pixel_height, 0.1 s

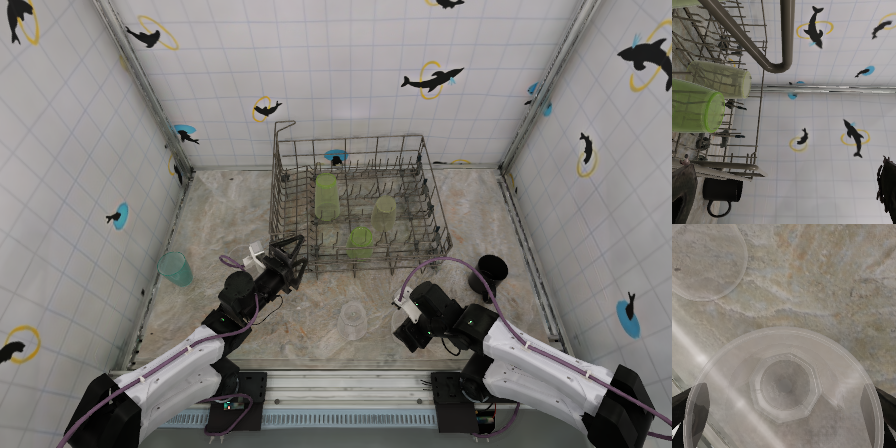R 165 891 314, -36 87 33, 68 0 73, 82. L -95 731 432, 62 2 78, 0 -100 3, 95. Camera 971, -1 82 57, 100 2 0

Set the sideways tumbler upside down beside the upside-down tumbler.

R409323098495500499494 L308257241500508501501
